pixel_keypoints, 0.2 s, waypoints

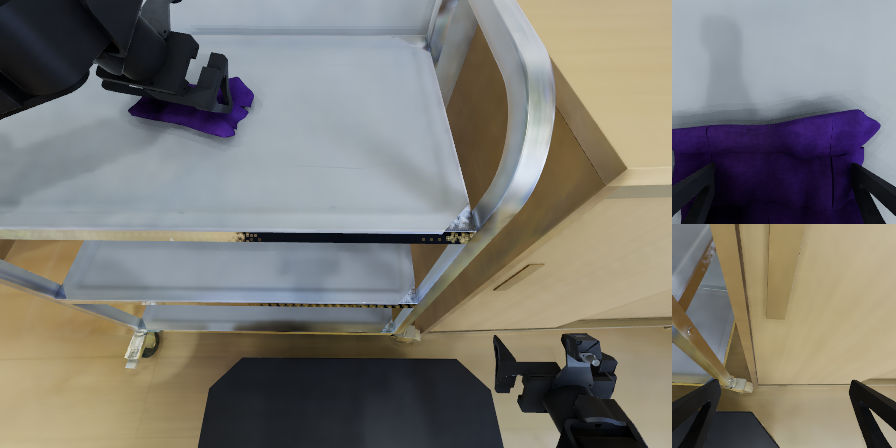R 308 188 470, 8 -44 90, 99 -6 -12, 99. L -197 -174 411, 12 9 99, 96 24 -14, 100. Base. Camera 289, 0 -51 -86

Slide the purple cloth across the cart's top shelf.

R743794500656678499733677501 L314210519416316513343293514 B500500500
